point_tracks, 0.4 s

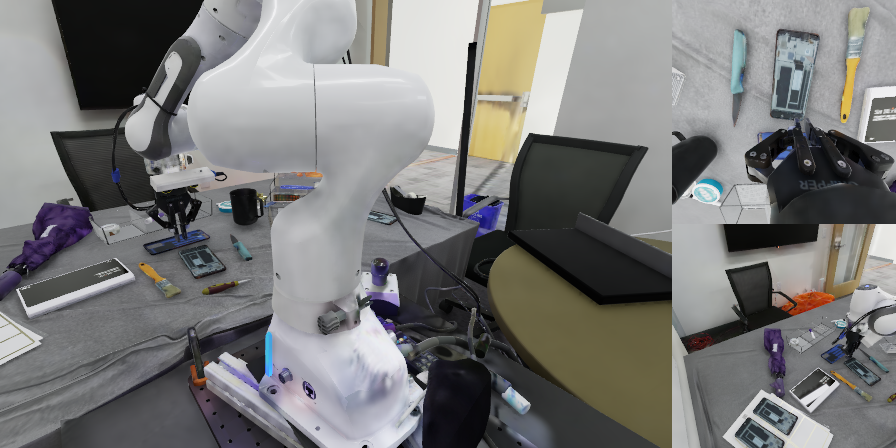R -408 29 908, 3 93 36, -75 26 -61, 14. Camera 433, 0 -92 -38
0: (171.3, 190.8, 0.864)
1: (187.2, 233.2, 0.918)
2: (173.8, 236.8, 0.897)

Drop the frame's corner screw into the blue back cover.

0: (171.4, 198.6, 0.868)
1: (186.3, 240.2, 0.924)
2: (172.7, 243.5, 0.905)
